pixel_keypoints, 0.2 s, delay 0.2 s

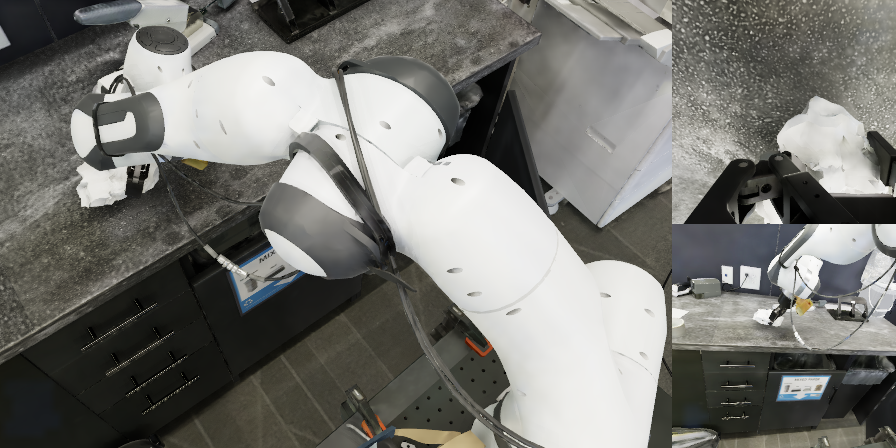R -356 -79 1092, -36 49 79, 1 85 -53, 59. Camera 942, 0 -53 -85

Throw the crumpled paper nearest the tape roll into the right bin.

R310371493305418485301447503
